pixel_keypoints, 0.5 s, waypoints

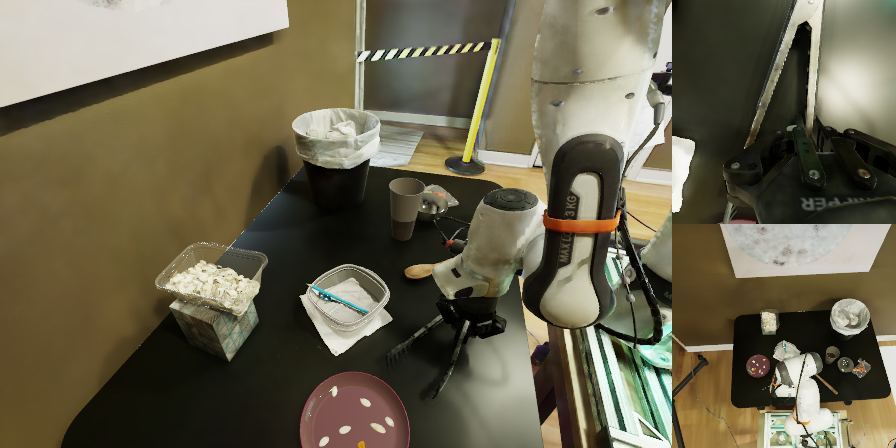R 268 236 689, 3 80 60, 84 31 -44, 15. Camera 628, -3 -80 -60

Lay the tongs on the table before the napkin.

R636611504619663498628670507
